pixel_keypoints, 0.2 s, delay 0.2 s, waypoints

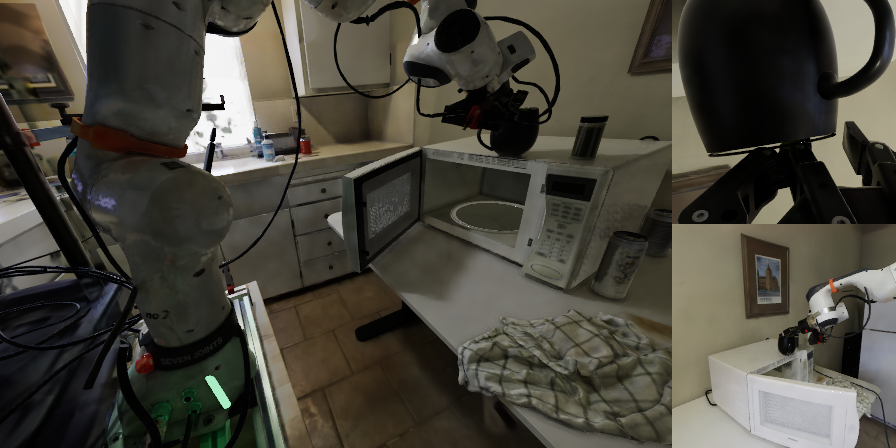R 440 -306 677, 70 6 71, -63 -42 65, 26. Camera 468, -9 -91 -41

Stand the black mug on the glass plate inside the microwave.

R653298500675330496654326504
